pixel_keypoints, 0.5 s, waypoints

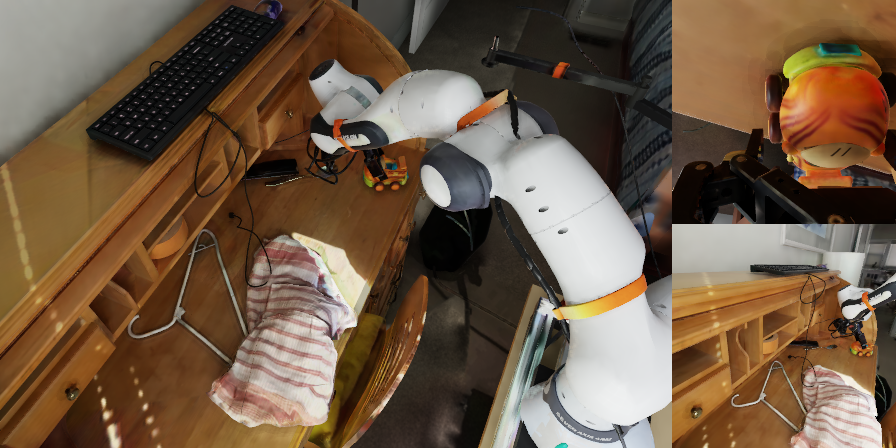R 126 -153 1279, 46 54 70, -4 -78 63, 89. Camera 963, 0 -62 -79

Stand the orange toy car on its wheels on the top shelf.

R529374508550438510545396509
